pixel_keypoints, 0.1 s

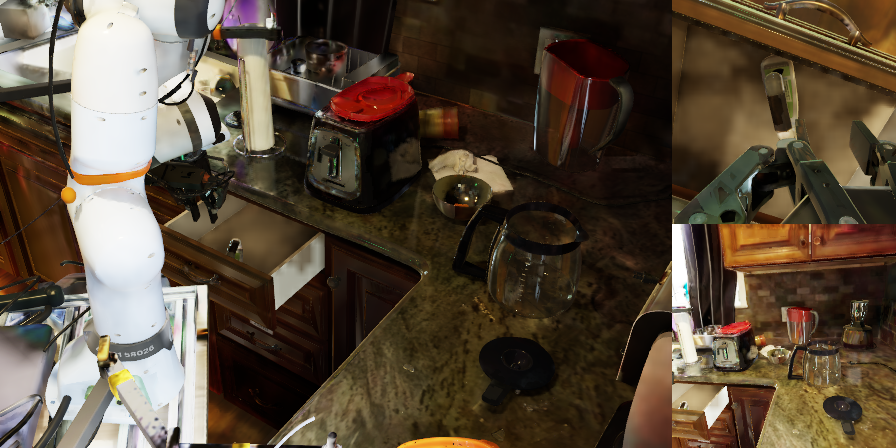R -276 -17 1612, 11 78 62, -95 -9 29, 37. Camera 902, 0 -81 -58

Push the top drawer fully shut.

R334417490366486490347481495
